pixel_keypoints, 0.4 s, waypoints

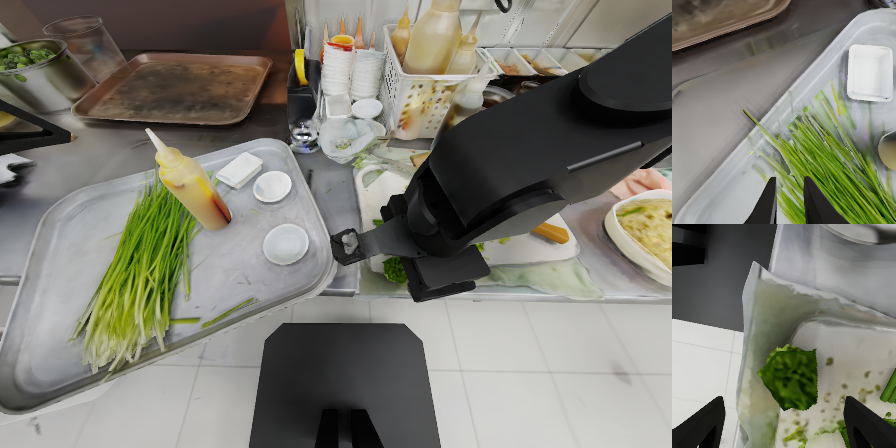R 95 52 289, -5 50 86, -21 -85 48, 67. L -367 -118 275, 28 -14 95, 90 38 -21, 15. Base. Camera 340, 0 -50 -86

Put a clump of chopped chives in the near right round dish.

R601512649576615599554529595 L078301501228371499209359502 B500500500
